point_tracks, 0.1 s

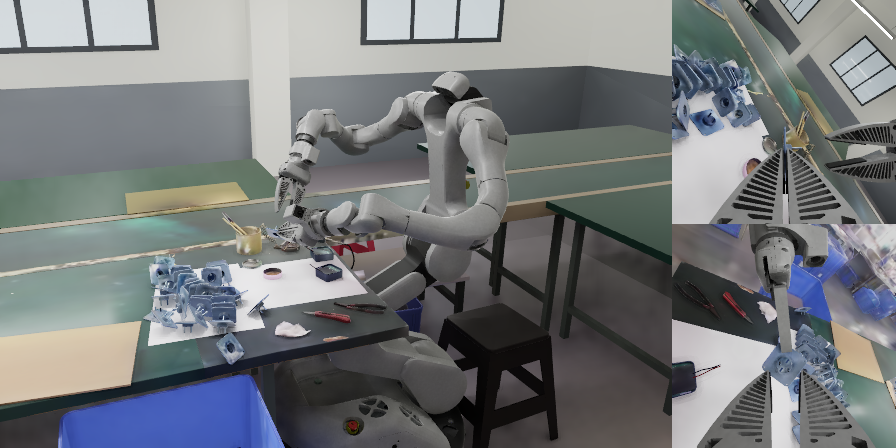R -158 -40 1845, -23 88 -42, -80 -42 -42, 37. L -161 24 1782, -61 11 79, 28 -89 34, 2. Camera 827, 0 -94 -34
0: (294.7, 177.8, 1.895)
1: (292.2, 214.7, 1.857)
2: (276.7, 206.9, 1.833)
10: (304.7, 227.8, 1.688)
11: (282.9, 228.7, 1.786)
12: (280.5, 235.4, 1.778)

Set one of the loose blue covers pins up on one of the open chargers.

0: (294.1, 181.2, 1.890)
1: (291.6, 218.3, 1.852)
2: (276.0, 210.5, 1.828)
10: (304.8, 227.6, 1.688)
11: (282.8, 228.8, 1.786)
12: (280.6, 234.9, 1.779)
